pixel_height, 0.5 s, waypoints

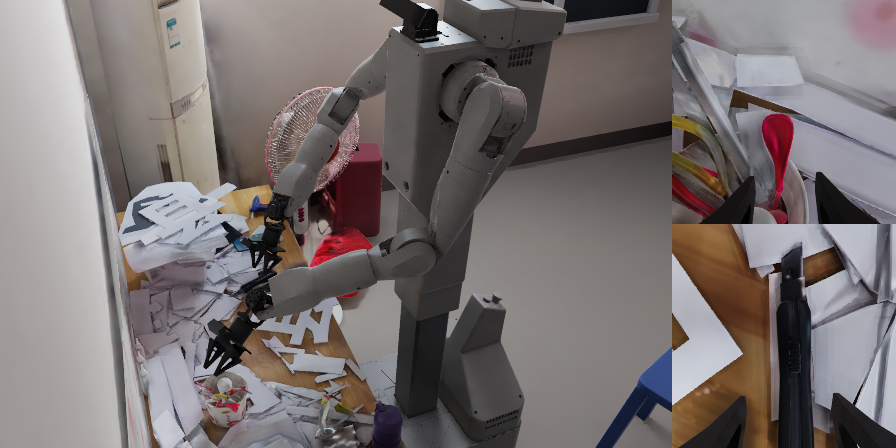R -250 1346 1706, -33 88 -33, -69 1 72, 51. L -322 1276 1198, -57 50 -66, -76 0 65, 36. Base. Head 0 60. Camera 1411, 0 56 83, 100 0 0

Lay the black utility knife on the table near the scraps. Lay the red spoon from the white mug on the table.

R257273049501498500501 L208376128500500500499 B500500500
